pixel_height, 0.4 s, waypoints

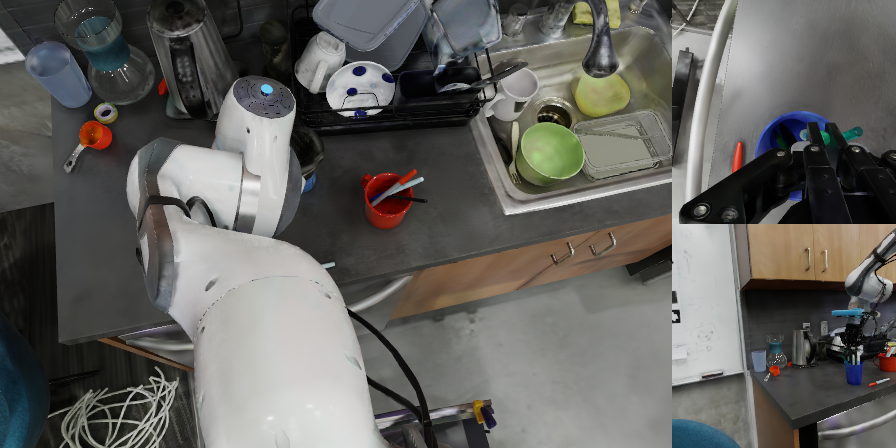R -184 785 306, -32 94 -9, -35 -3 94, 10. Camera 932, 1 93 36, 100 -1 0

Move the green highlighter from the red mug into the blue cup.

R223223146499498501490
